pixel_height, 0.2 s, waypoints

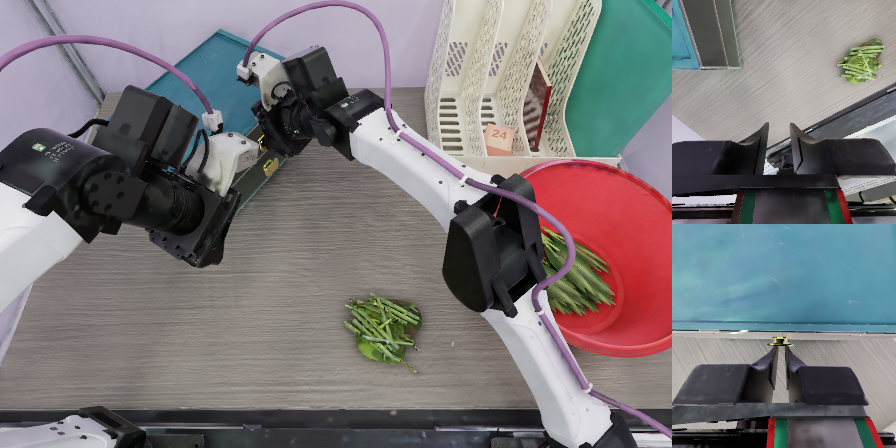R -125 577 508, -70 56 45, 54 1 84, 12. L -180 502 258, 23 91 34, 84 -1 -55, 30. Camera 707, -1 86 50, 100 2 0

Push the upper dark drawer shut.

R270139133501501501499 L209247205500500500499
